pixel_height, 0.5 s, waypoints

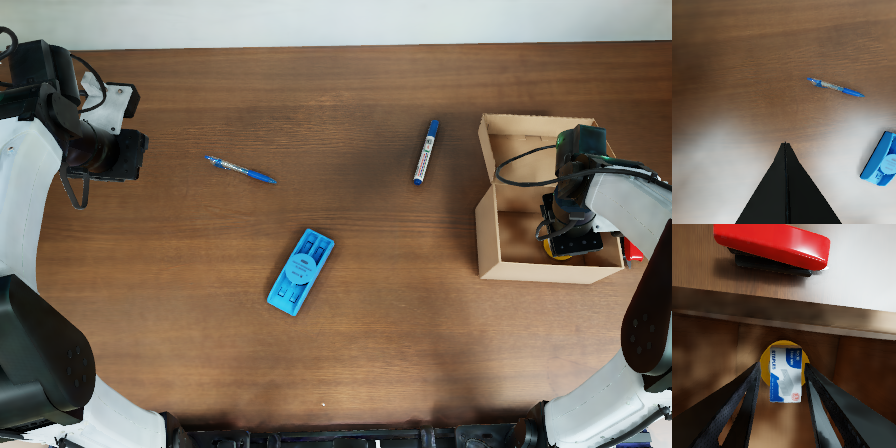R 397 754 262, 36 93 1, 6 -1 -100, 46. L -303 628 334, 4 95 31, 100 -1 -9, 0. Camera 791, 1 94 35, 100 -1 0

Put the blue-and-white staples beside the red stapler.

R565240035500501501468 L130163163500500500500
